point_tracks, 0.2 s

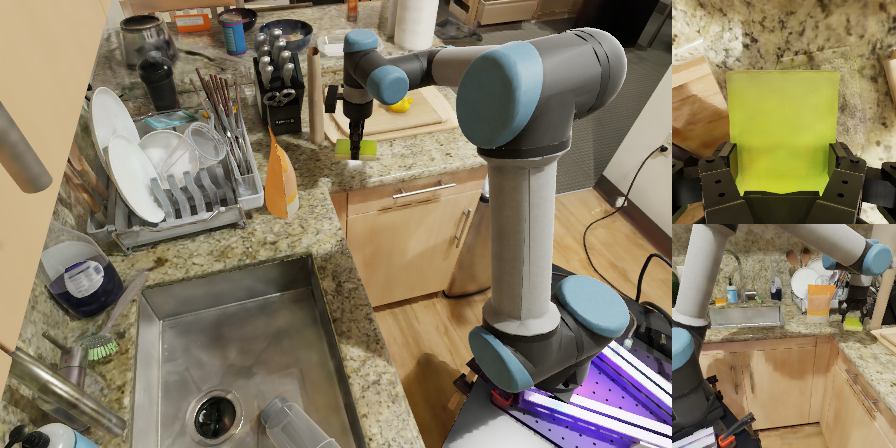R 54 -206 1103, 0 68 73, 10 -73 68, 56. Camera 754, 0 -68 -74
0: (357.7, 108.6, 1.015)
1: (355.0, 156.5, 1.078)
2: (357.0, 139.6, 1.129)

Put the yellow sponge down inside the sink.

0: (359.1, 107.8, 0.966)
1: (357.1, 153.1, 1.042)
2: (357.2, 144.8, 1.066)
